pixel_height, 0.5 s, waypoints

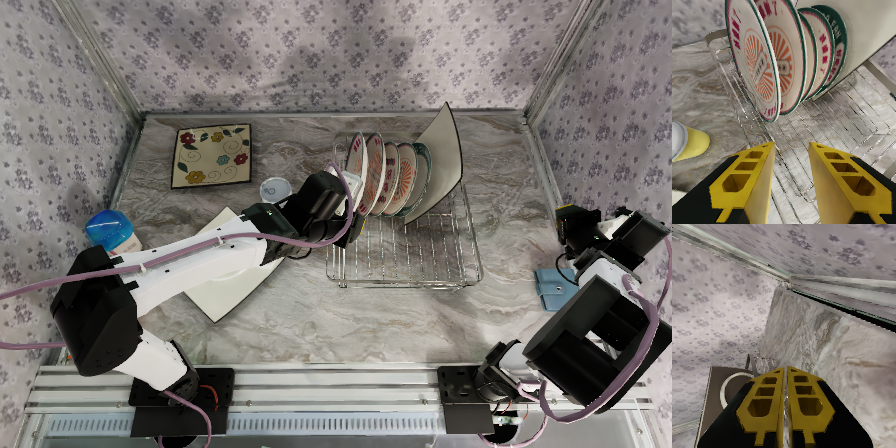R 470 709 433, -2 45 89, 34 84 -41, 0. L 19 682 407, 47 70 54, 84 -15 -53, 31. Camera 852, -1 87 50, 100 1 0

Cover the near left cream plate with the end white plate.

R551222119500503527500 L348199199515488495501
